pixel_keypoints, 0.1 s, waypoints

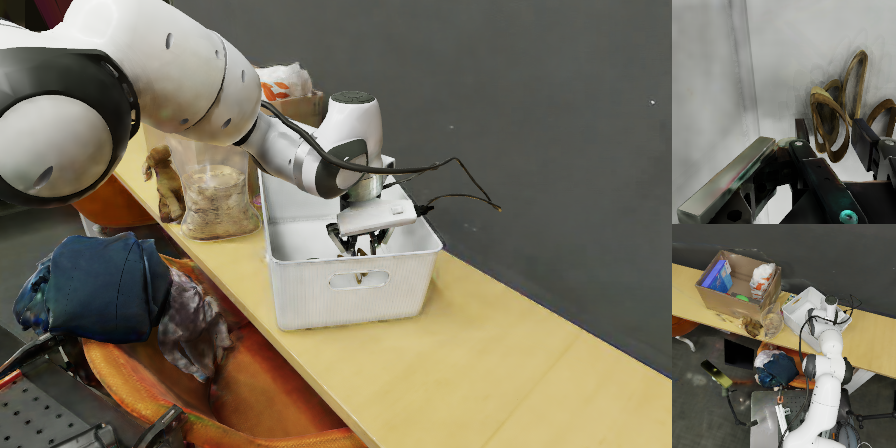R 57 63 860, 9 75 65, -98 19 -9, 38. Camera 549, 5 -84 -54

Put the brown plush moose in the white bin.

R524477497542539497513548496
